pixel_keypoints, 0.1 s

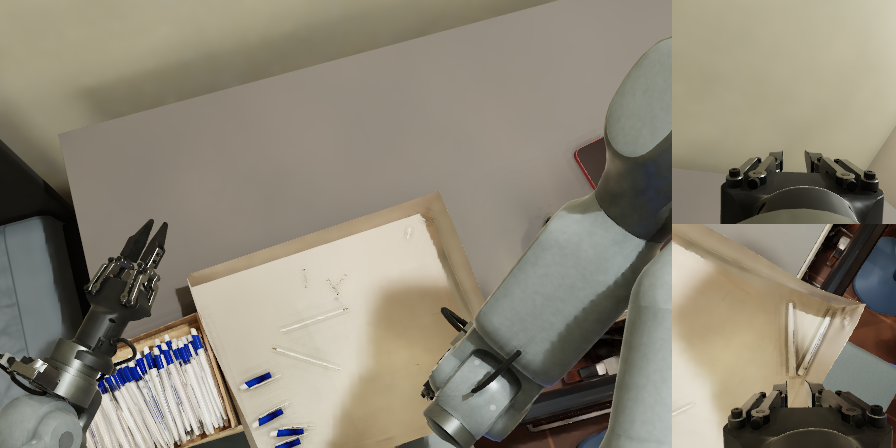R 151 250 1132, 1 26 97, 74 64 -18, 22. L -231 6 1070, 39 -87 30, 82 18 -55, 26. Camera 1248, 0 -26 -96

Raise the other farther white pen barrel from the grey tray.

R622767500598758500623792500 L281626501337504499311495501
